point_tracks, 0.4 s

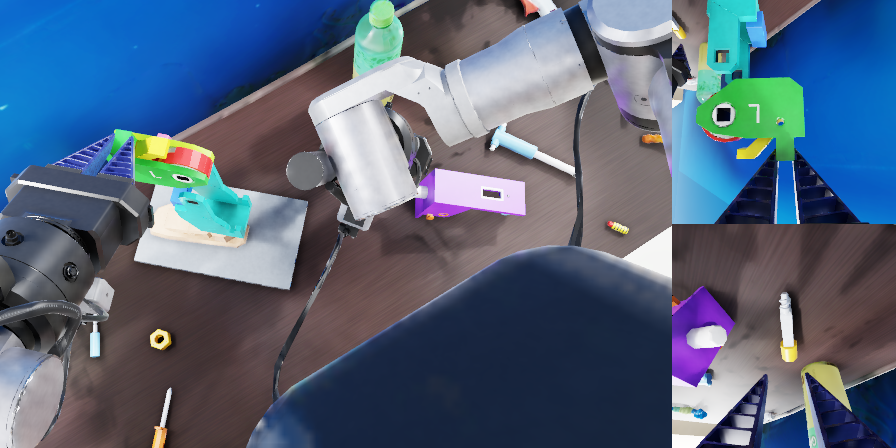R 71 -112 884, 16 -7 99, -92 -36 12, 39. L -212 -77 632, 15 -62 77, -98 -17 5, 16. Camera 878, 0 -29 -96
0: (380.3, 137.2, 0.766)
1: (408.2, 150.1, 0.881)
2: (368.0, 135.1, 0.888)
10: (62.3, 220.8, 0.540)
11: (102.5, 142.4, 0.633)
12: (138.0, 148.5, 0.631)

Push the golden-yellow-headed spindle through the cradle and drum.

0: (381.4, 141.9, 0.780)
1: (408.2, 152.0, 0.895)
2: (368.7, 138.2, 0.901)
10: (62.0, 220.5, 0.539)
11: (110.2, 143.5, 0.632)
12: (129.9, 146.9, 0.631)
